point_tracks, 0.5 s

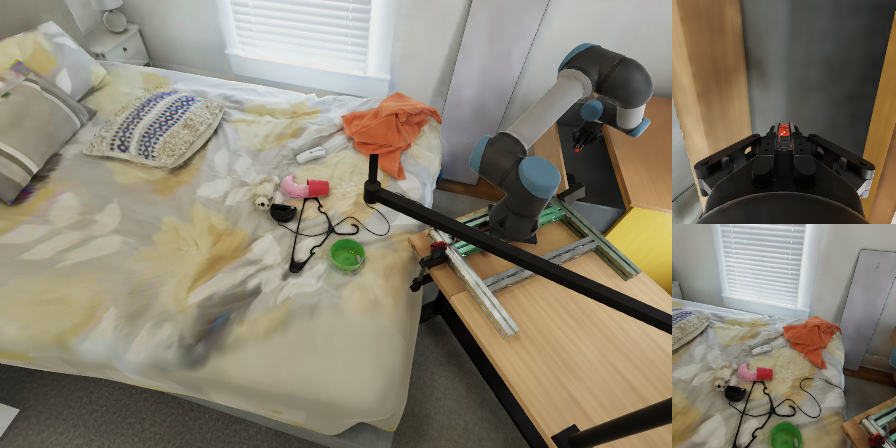R 1123 -360 1687, 1 62 79, 97 19 -16, 14. Camera 1056, 0 -63 -77
0: (593.0, 124.5, 1.593)
1: (574.9, 145.5, 1.690)
2: (582.8, 146.7, 1.684)

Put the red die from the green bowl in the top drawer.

0: (581.1, 143.2, 1.670)
1: (565.9, 162.5, 1.766)
2: (570.4, 163.2, 1.763)
